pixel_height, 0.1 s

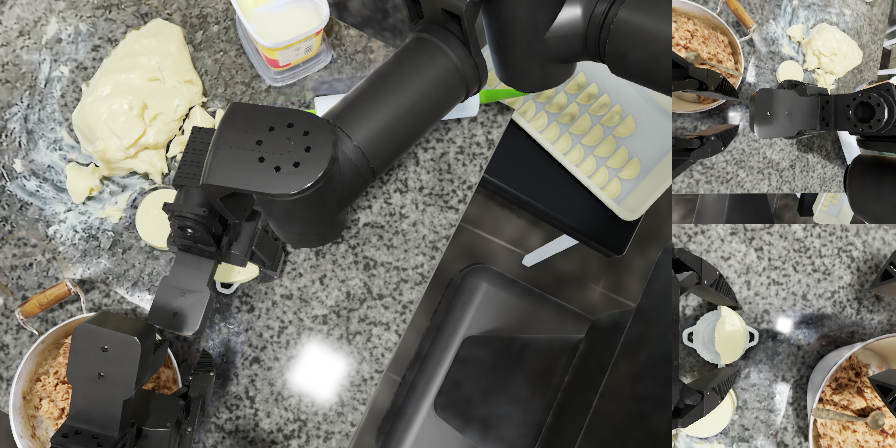R -131 737 88, -5 98 -20, -97 0 24, 81. L -156 609 -23, 11 89 44, 97 0 -25, 35. Camera 752, 0 98 19, 100 0 0

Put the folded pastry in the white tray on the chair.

R232266015500500500494 L181360143500500500501
